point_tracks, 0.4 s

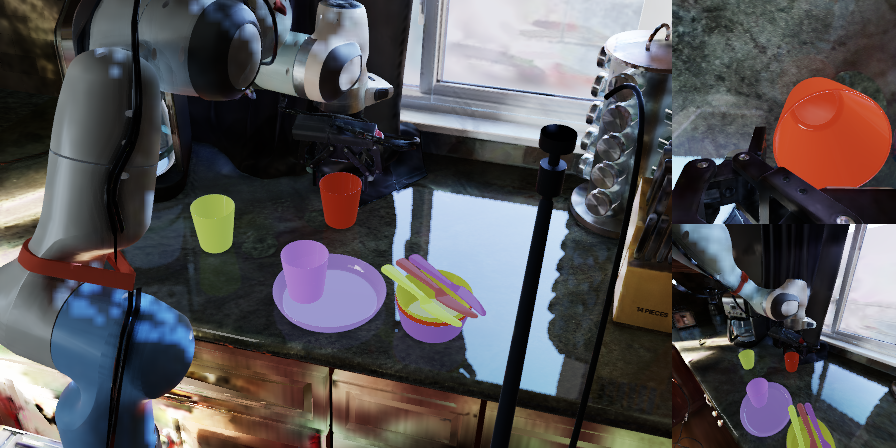R 9 -66 1479, 0 81 58, -97 -14 20, 88. Camera 889, 0 -81 -59
0: (341.0, 129.0, 1.409)
1: (370.2, 191.3, 1.468)
2: (312.3, 183.6, 1.490)

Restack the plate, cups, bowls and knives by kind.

0: (340.8, 130.6, 1.410)
1: (370.0, 192.5, 1.469)
2: (312.3, 184.8, 1.491)
